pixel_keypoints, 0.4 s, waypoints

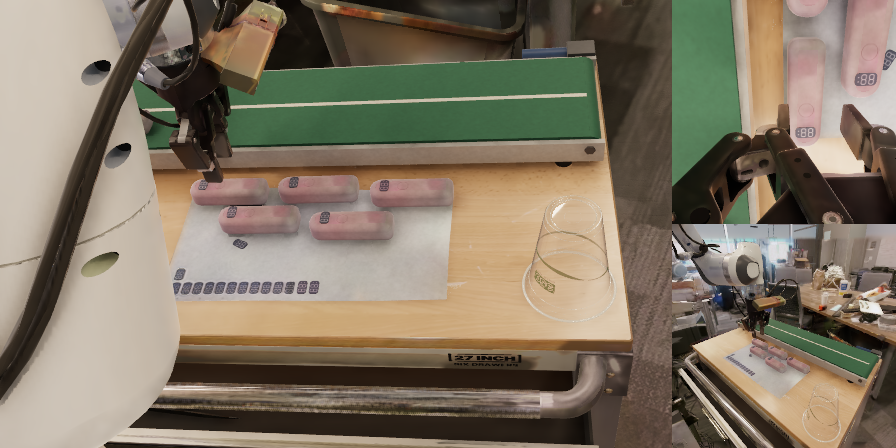R -140 -74 979, 16 68 72, -15 74 -66, 41. Camera 697, -16 -68 -72

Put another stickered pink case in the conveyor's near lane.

R359305515392399512380447516
